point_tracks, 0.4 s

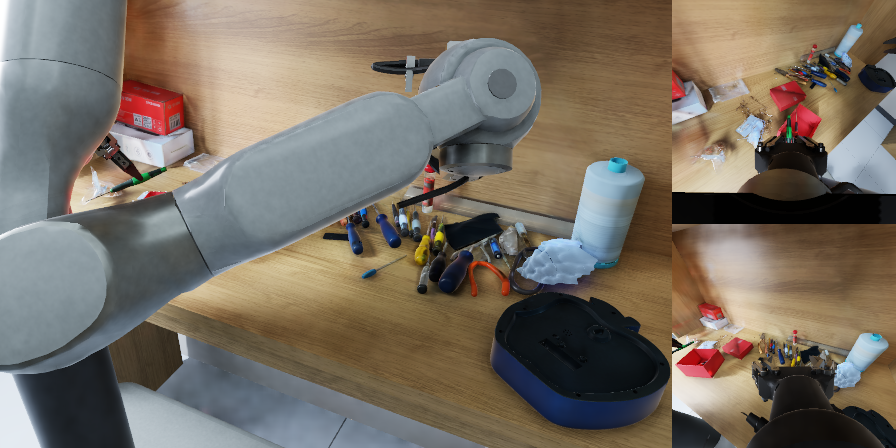R 125 -76 772, 2 8 100, 100 3 -2, 89. L -326 -80 951, 56 65 51, 46 27 -85, 13. Camera 541, 0 -86 -51
0: (445.3, 148.0, 0.653)
1: (388.9, 165.4, 0.774)
2: (471.5, 167.9, 0.771)
10: (79.4, 120.7, 0.890)
11: (138.8, 177.0, 0.938)
12: (135.4, 173.1, 0.965)

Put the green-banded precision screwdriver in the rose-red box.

10: (118.7, 124.4, 0.887)
11: (183.2, 173.2, 0.931)
12: (181.5, 171.2, 0.949)
